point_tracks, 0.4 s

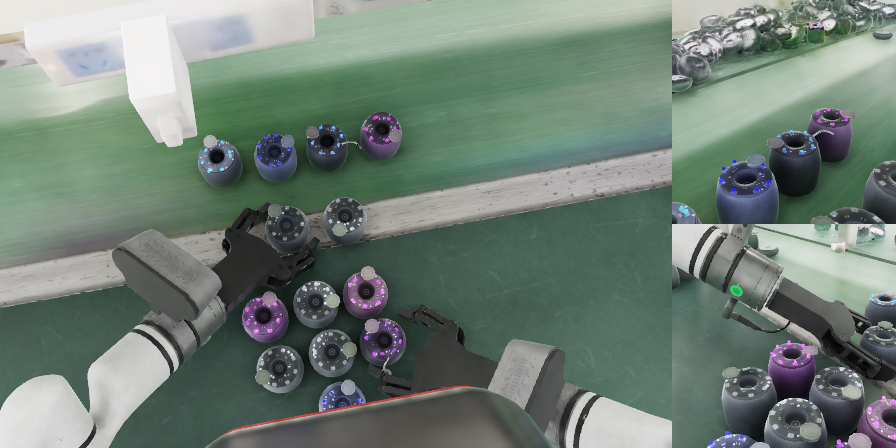R 66 133 730, -71 -20 67, 47 -84 25, 64. L -60 9 783, 53 -52 67, 79 58 -18, 64. Camera 783, 0 -29 -96
0: (491.3, 385.1, 0.649)
1: (378.4, 380.1, 0.719)
2: (413.2, 311.4, 0.740)
10: (219.1, 291.8, 0.703)
11: (313.4, 252.4, 0.776)
12: (257.5, 210.7, 0.790)

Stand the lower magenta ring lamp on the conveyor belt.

0: (476.7, 381.4, 0.668)
1: (369.9, 373.5, 0.740)
2: (400.6, 313.3, 0.759)
10: (210.6, 295.6, 0.685)
11: (308.4, 255.3, 0.758)
12: (250.3, 211.9, 0.773)
